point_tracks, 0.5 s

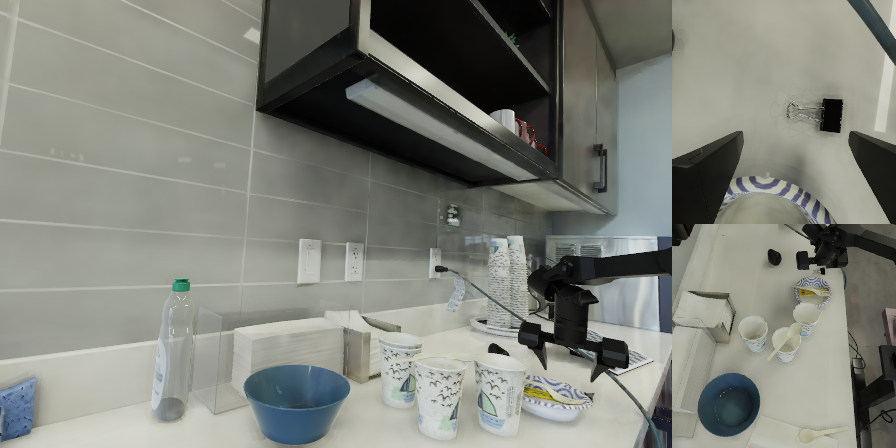R 509 322 714, 16 95 28, 79 5 -61, 77. Camera 295, 6 -100 8
0: (570.4, 323.6, 0.681)
1: (541.9, 363.9, 0.744)
2: (596.5, 378.3, 0.684)

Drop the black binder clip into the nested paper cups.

0: (568.2, 325.2, 0.692)
1: (550.3, 366.7, 0.753)
2: (604.0, 381.1, 0.678)
